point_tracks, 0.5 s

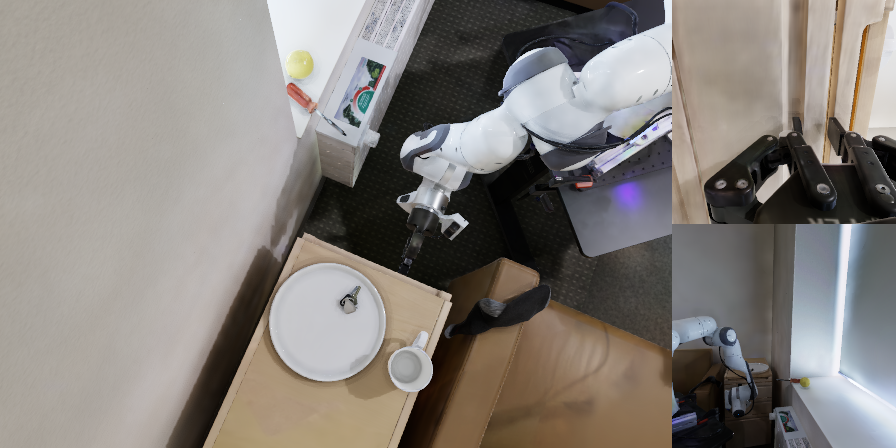R 168 119 1334, -39 89 -24, 2 -26 -97, 32. Camera 1451, 0 -19 -98
0: (420.0, 228.6, 1.364)
1: (401.9, 273.2, 1.360)
2: (404.9, 269.6, 1.309)

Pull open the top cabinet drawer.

0: (418.9, 231.0, 1.364)
1: (400.9, 275.6, 1.360)
2: (403.9, 272.1, 1.309)
